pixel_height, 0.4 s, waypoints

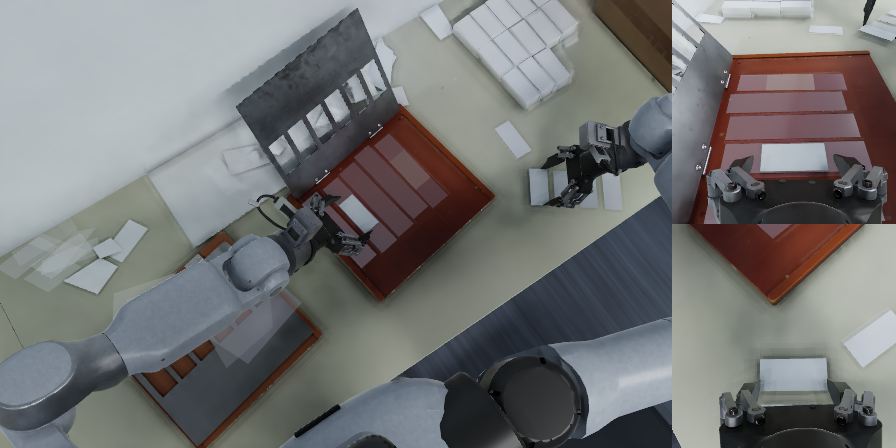R 410 1206 428, -35 94 1, 3 0 100, 74. L 37 1193 366, 55 67 49, 67 0 -74, 89. Camera 1222, 0 96 28, 100 0 0

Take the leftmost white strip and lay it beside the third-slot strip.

R545187010500500500515 L355215028500500500501
